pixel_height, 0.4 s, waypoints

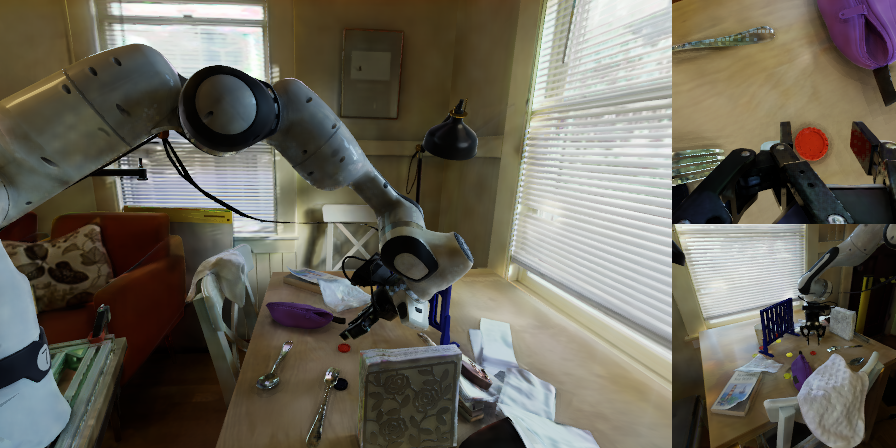R 38 428 713, -62 72 32, 43 -3 90, 48. Camera 484, 0 22 97, 100 -1 0

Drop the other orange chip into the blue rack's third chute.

R345344015499503503500
